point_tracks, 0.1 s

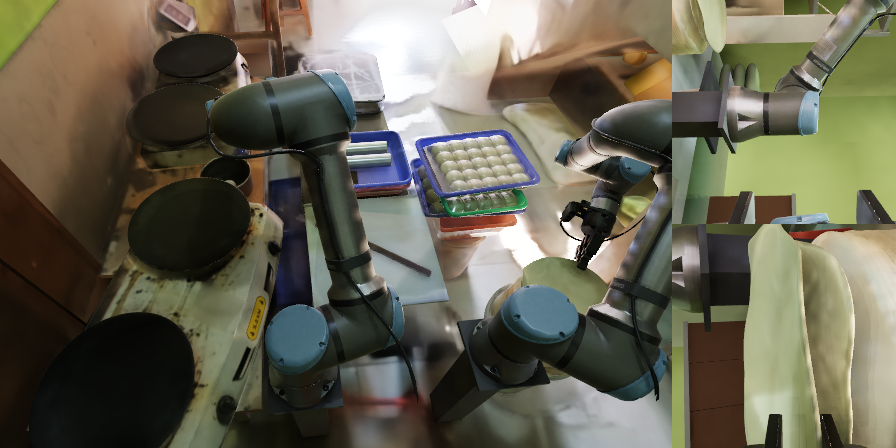R 691 120 1072, -50 83 -25, 17 38 91, 23. L 22 -123 1005, 71 55 -43, 0 -61 -79, 60. Camera 1013, 0 -61 -80
0: (594.9, 231.2, 1.102)
1: (583.8, 264.4, 1.052)
2: (577.5, 268.5, 1.091)
10: (313.2, 156.0, 1.057)
11: (344.6, 166.5, 0.973)
12: (344.2, 187.9, 1.037)

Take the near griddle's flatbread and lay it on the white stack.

0: (597.9, 226.2, 1.098)
1: (585.3, 260.6, 1.057)
2: (579.3, 263.9, 1.097)
10: (313.3, 156.0, 1.057)
11: (344.7, 166.5, 0.973)
12: (344.3, 187.9, 1.037)
